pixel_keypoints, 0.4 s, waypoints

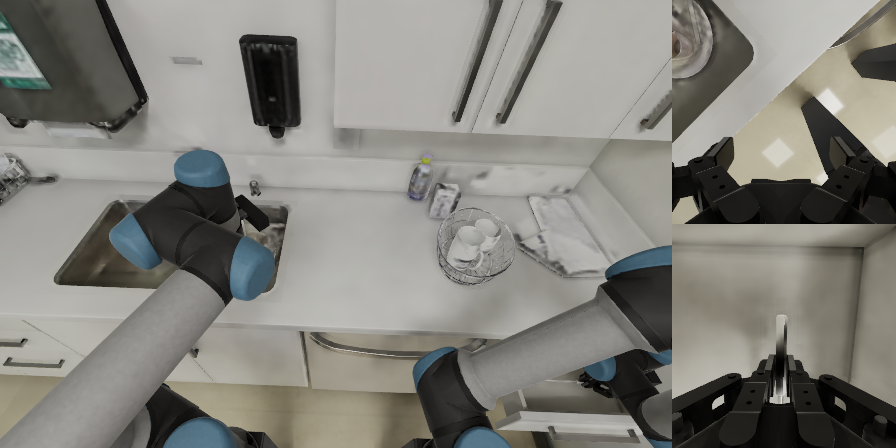R 767 480 944, 1 67 74, -3 74 -67, 10. L -225 106 697, -5 67 74, 71 54 -45, 85. Camera 897, 3 -67 -74

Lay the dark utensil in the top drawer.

R766722534739734528742745534 L389519500
